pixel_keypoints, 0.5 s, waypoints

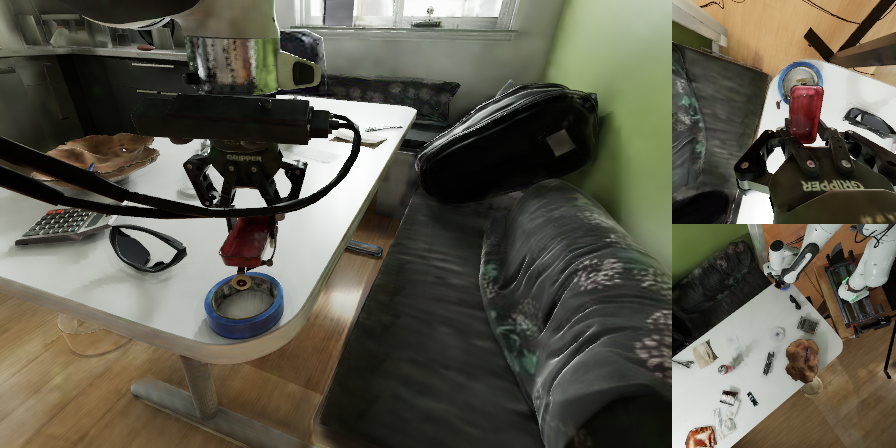R -107 6 425, -4 85 52, -100 -6 1, 51. Camera 317, 3 -86 -51

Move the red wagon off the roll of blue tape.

R409337728426453697408452695
